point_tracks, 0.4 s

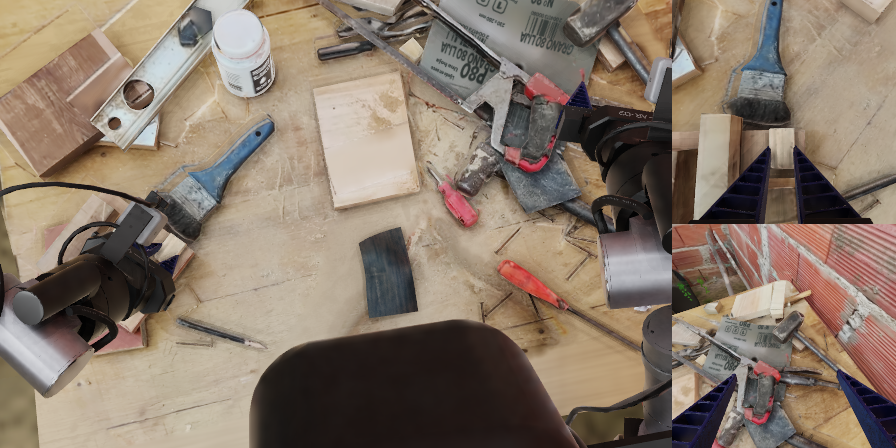R 324 -142 920, 12 -67 73, 99 15 -3, 103. L -220 37 1083, 34 -28 90, 81 57 -13, 24. Camera 1117, 0 -21 -98
0: (646.8, 162.7, 0.832)
1: (574.7, 86.9, 0.922)
2: (686.6, 103.5, 0.918)
10: (112.6, 285.2, 0.976)
11: (179.5, 262.6, 1.081)
12: (152.8, 243.2, 1.086)

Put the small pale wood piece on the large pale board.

0: (646.8, 162.8, 0.832)
1: (574.5, 87.0, 0.922)
2: (686.4, 103.3, 0.918)
10: (113.5, 286.4, 0.979)
11: (183.4, 266.4, 1.083)
12: (149.5, 241.8, 1.090)
